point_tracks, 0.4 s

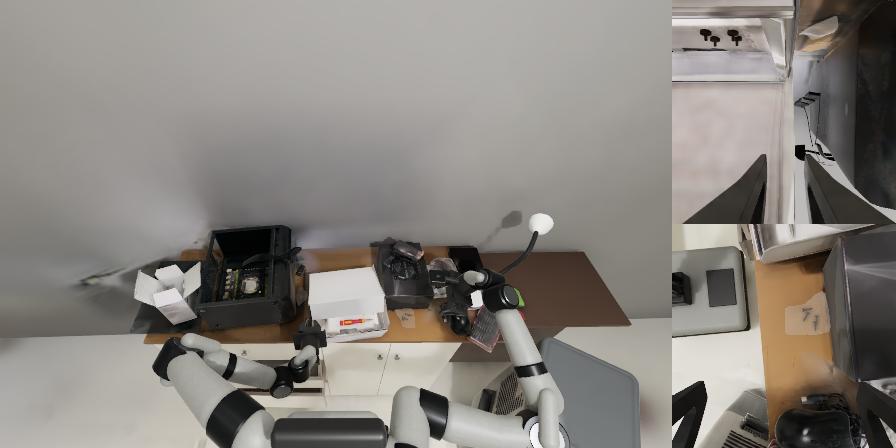R 325 234 962, -43 57 70, 10 -75 66, 89. L -86 327 1046, -6 -44 90, -100 9 -2, 22. Camera 1127, -3 -66 -75
0: (468.8, 282.7, 0.877)
1: (442.9, 316.0, 0.925)
2: (438.4, 284.0, 0.998)
10: (309.9, 349.1, 0.938)
11: (304.4, 321.2, 1.045)
12: (316.7, 320.0, 1.046)

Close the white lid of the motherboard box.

0: (468.7, 282.7, 0.877)
1: (442.8, 316.0, 0.925)
2: (438.4, 284.0, 0.998)
10: (310.2, 359.6, 0.946)
11: (303.9, 332.5, 1.055)
12: (316.3, 331.1, 1.057)
